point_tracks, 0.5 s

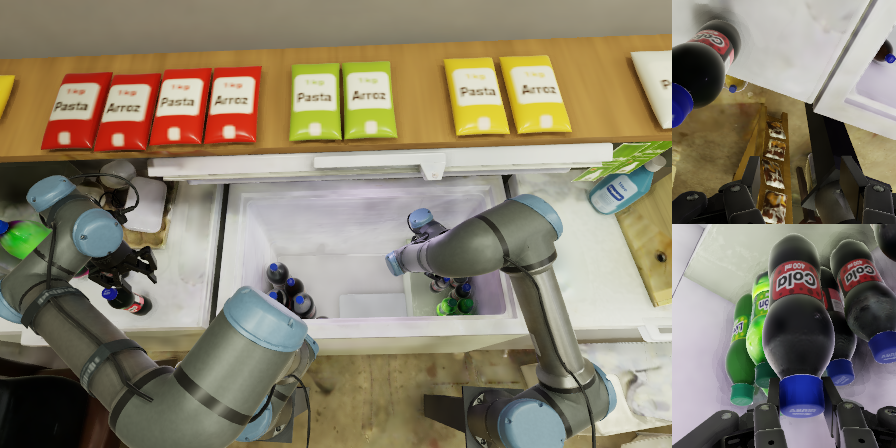R 403 198 1402, 42 71 56, 74 -63 23, 30. L -471 145 921, 17 66 73, 92 -38 13, 56. Camera 1634, -3 -39 -92
0: (436.6, 256.1, 1.334)
1: (440.9, 282.2, 1.396)
2: (450.1, 273.2, 1.408)
10: (111.6, 254.0, 0.833)
11: (156.8, 277.6, 0.926)
12: (125.9, 290.1, 0.916)

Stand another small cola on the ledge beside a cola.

0: (435.1, 260.9, 1.370)
1: (440.5, 285.7, 1.431)
2: (447.7, 278.7, 1.440)
10: (65.5, 250.5, 0.841)
11: (114.2, 277.1, 0.929)
12: (82.9, 288.5, 0.920)
